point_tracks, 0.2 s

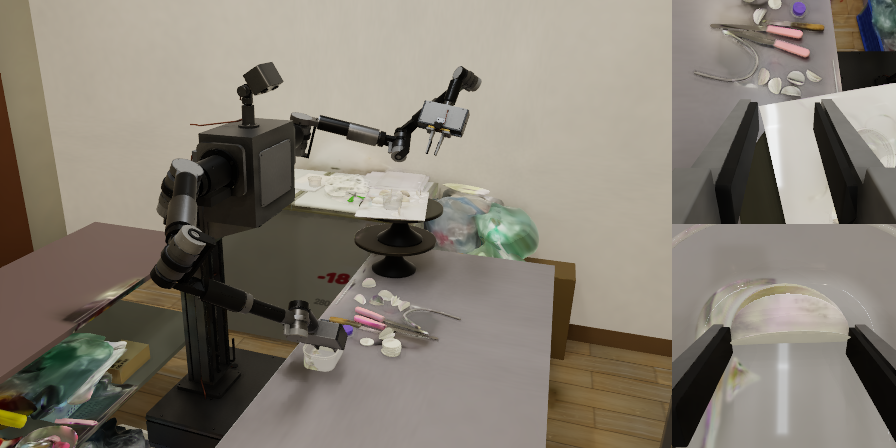R -28 354 1711, 22 51 83, 94 11 -32, 48. L 319 -243 1986, -35 92 -18, -90 -27 34, 22. Camera 941, 0 -94 -34
0: (316.0, 332.6, 1.611)
1: (315.3, 345.8, 1.722)
2: (337.5, 349.9, 1.700)
10: (443.5, 118.6, 2.007)
11: (426.1, 149.3, 1.993)
12: (438.2, 152.2, 1.979)

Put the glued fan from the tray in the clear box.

0: (316.2, 332.5, 1.613)
1: (314.2, 345.7, 1.724)
2: (338.8, 350.2, 1.701)
10: (443.5, 118.5, 2.007)
11: (426.0, 149.2, 1.993)
12: (438.2, 152.2, 1.978)
